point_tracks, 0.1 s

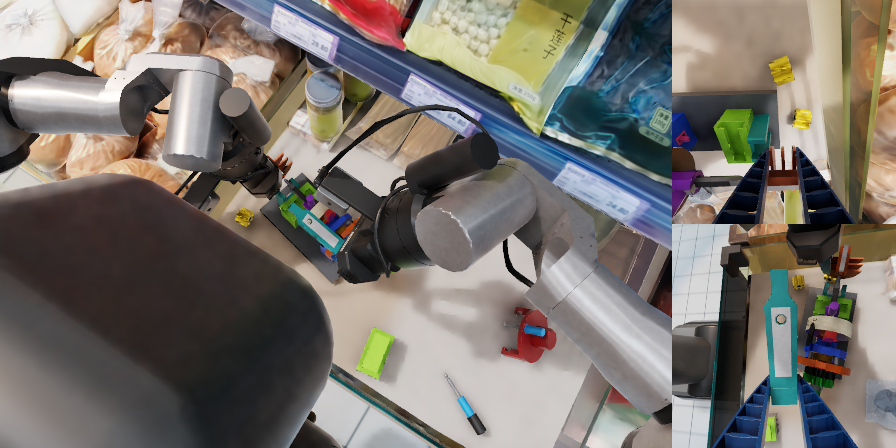R 10 37 729, -48 17 86, 50 -75 43, 24. L -118 -77 865, 12 21 97, -70 -67 23, 24. Camera 886, 0 -33 -94
0: (392.7, 237.4, 0.626)
1: (335.3, 262.5, 0.720)
2: (350.8, 238.2, 0.739)
10: (243.2, 152.2, 0.748)
11: (255.5, 168.6, 0.870)
12: (273.4, 186.0, 0.859)

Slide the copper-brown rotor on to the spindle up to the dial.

0: (392.6, 237.3, 0.626)
1: (339.4, 255.7, 0.725)
2: (346.5, 244.6, 0.733)
10: (244.2, 153.7, 0.746)
11: (260.9, 175.0, 0.865)
12: (269.0, 182.9, 0.860)
